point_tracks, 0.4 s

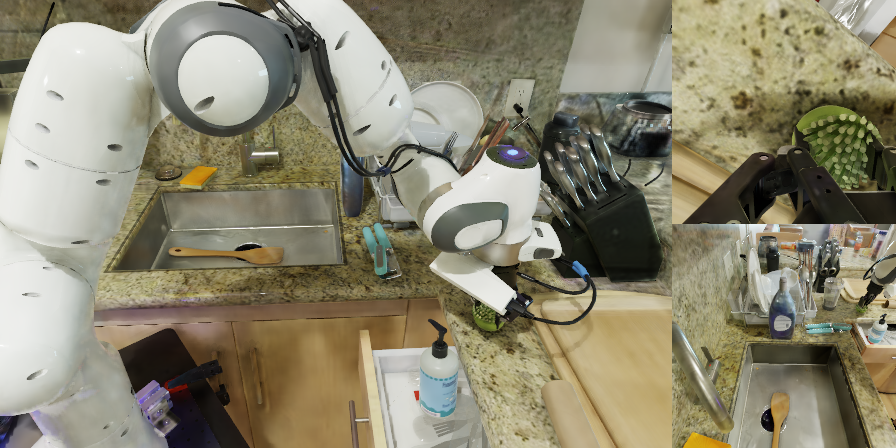R 287 171 815, 13 77 62, -62 -43 65, 41. Camera 612, 0 -84 -54
0: (495.6, 270.1, 0.740)
1: (503.3, 324.6, 0.795)
2: (475.4, 306.3, 0.835)

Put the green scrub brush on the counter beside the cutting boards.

0: (496.1, 270.2, 0.743)
1: (494.6, 318.3, 0.811)
2: (485.2, 312.1, 0.825)
